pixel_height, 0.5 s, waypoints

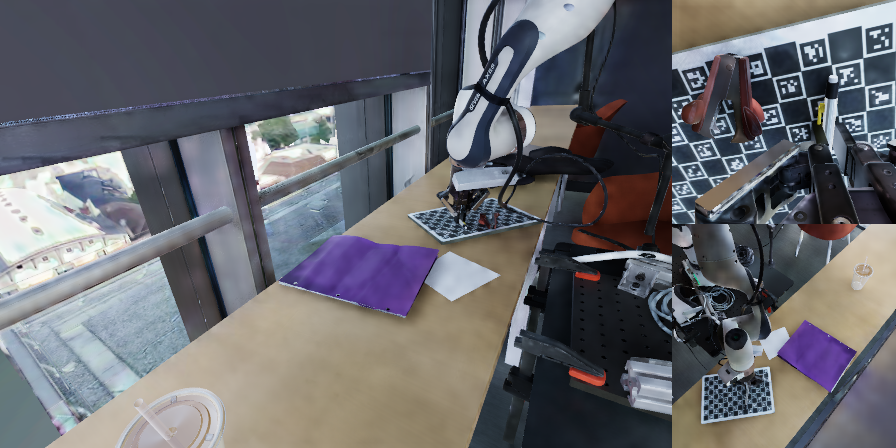R 305 390 823, 2 98 18, -100 2 -4, 9. Camera 414, -4 42 91, 100 9 0

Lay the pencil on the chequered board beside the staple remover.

R461202072500500500523
